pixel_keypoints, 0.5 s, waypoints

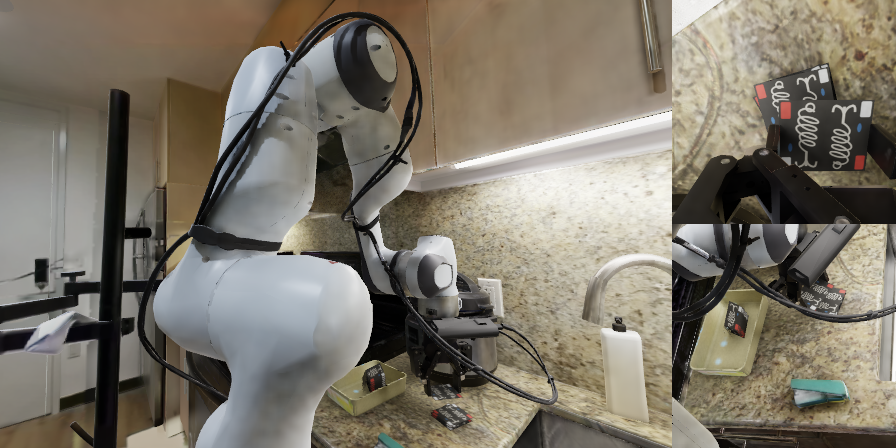R 240 374 608, 3 100 -7, -99 2 -13, 64. Camera 404, -4 -100 6

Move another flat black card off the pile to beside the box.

R550659516569745478538733556
